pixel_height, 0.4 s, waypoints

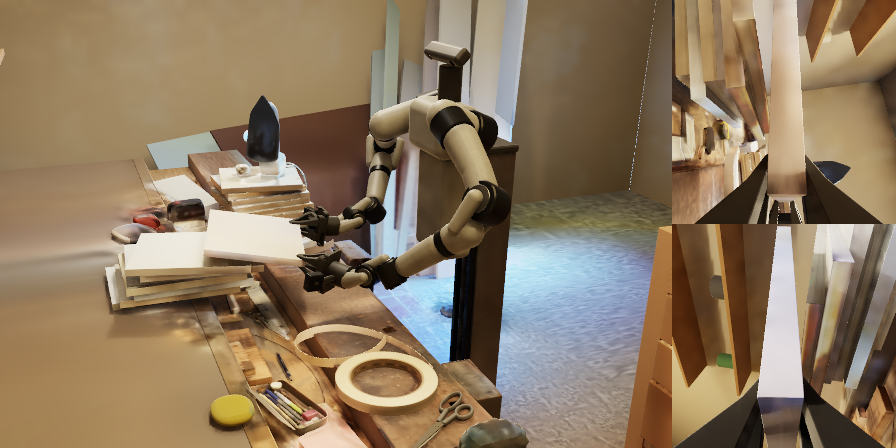R -121 717 1951, -90 -16 -40, -17 99 -2, 18. L -87 719 1708, -86 -14 49, 16 -99 2, 18. Camera 913, 0 34 94, 100 0 0

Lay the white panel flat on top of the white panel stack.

R273222213500503493482 L276258210501503493482
